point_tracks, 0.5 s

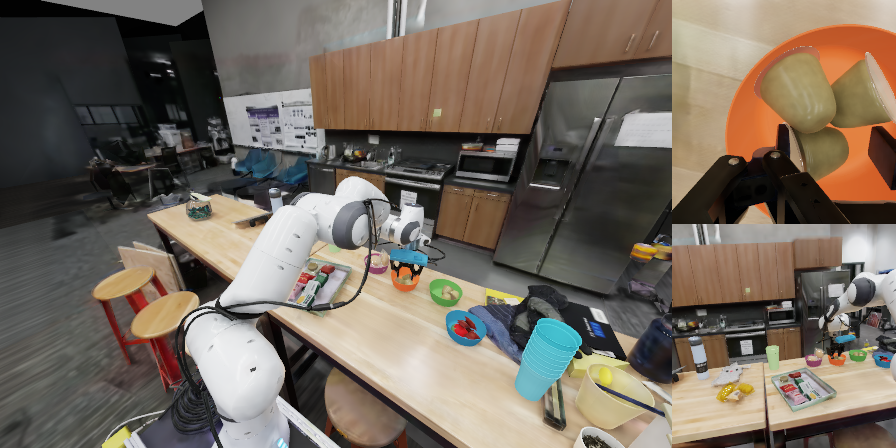R 301 236 1010, 3 91 42, -92 -14 37, 55. Camera 701, -5 -90 -44
0: (407.5, 254.5, 0.959)
1: (413.9, 279.8, 0.996)
2: (396.1, 276.0, 1.024)

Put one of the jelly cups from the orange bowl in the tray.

0: (407.7, 256.7, 0.964)
1: (414.3, 281.3, 1.003)
2: (396.6, 277.7, 1.031)
